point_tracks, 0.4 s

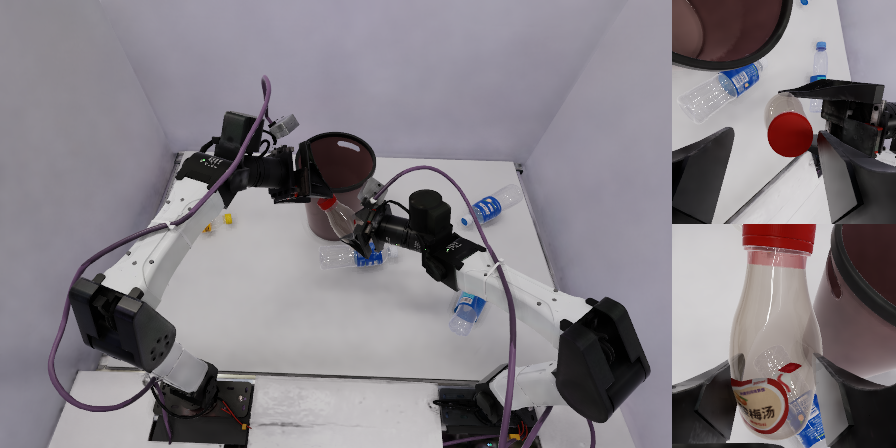R 31 6 783, -86 -24 46, 44 -80 40, 57. L -43 -63 738, 73 -3 69, 68 -10 -73, 74. Camera 874, 1 -57 -82
0: (401.6, 241.0, 0.727)
1: (342.6, 241.4, 0.767)
2: (357.4, 213.0, 0.798)
10: (265.2, 191.4, 0.656)
11: (330.5, 189.4, 0.704)
12: (301.5, 196.8, 0.772)

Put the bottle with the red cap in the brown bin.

0: (401.6, 241.0, 0.727)
1: (344.5, 237.7, 0.771)
2: (355.7, 216.4, 0.794)
10: (278.3, 200.1, 0.665)
11: (342.7, 196.7, 0.708)
12: (314.6, 203.3, 0.778)
